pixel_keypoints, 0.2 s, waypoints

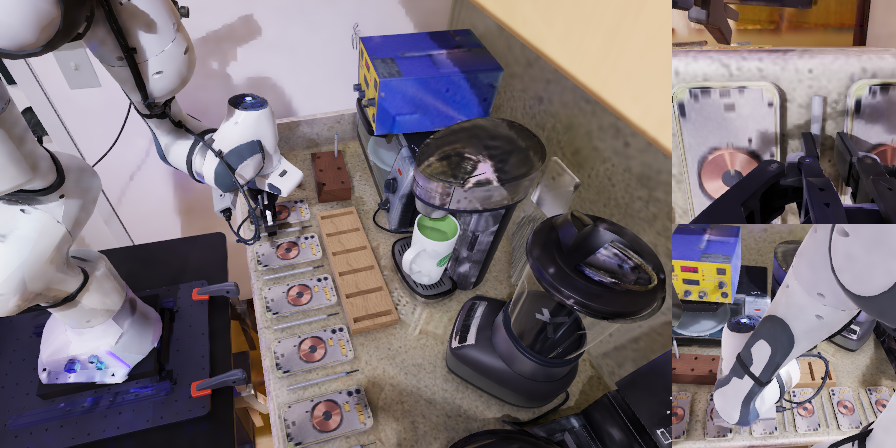R -155 9 968, -1 65 76, -24 -74 63, 17. Camera 749, 0 -66 -75

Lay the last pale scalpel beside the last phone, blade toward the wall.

R430441474438506476436485481
